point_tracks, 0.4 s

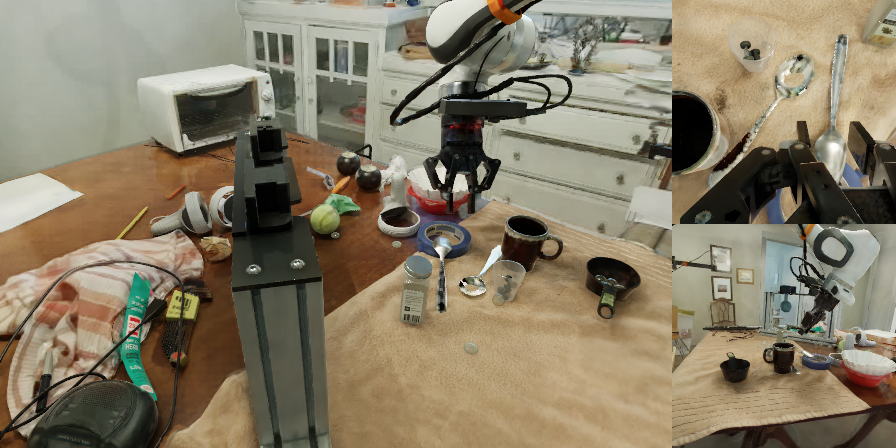R 227 -30 778, -2 100 -1, -100 -2 0, 36. Camera 499, -1 -86 -52
0: (461.6, 142.0, 0.778)
1: (475.7, 208.0, 0.778)
2: (445.2, 207.4, 0.778)

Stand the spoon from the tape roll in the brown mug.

0: (452.0, 156.6, 0.806)
1: (463.6, 220.8, 0.796)
2: (433.0, 218.9, 0.803)
